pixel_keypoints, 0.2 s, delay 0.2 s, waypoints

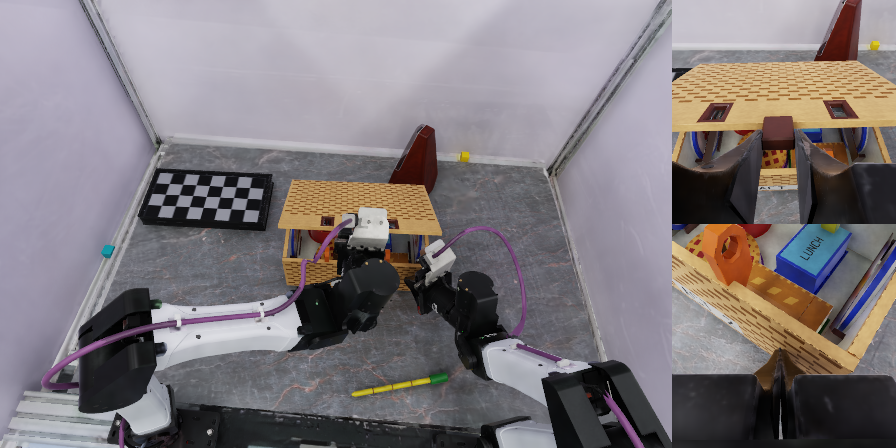R 156 120 878, -52 -47 71, 84 -45 32, 0. L 44 21 747, 7 -75 65, 100 7 -3, 26. Camera 884, 2 -55 -83

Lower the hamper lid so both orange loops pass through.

R612635500569587500576580500 L522626529528542529516542527
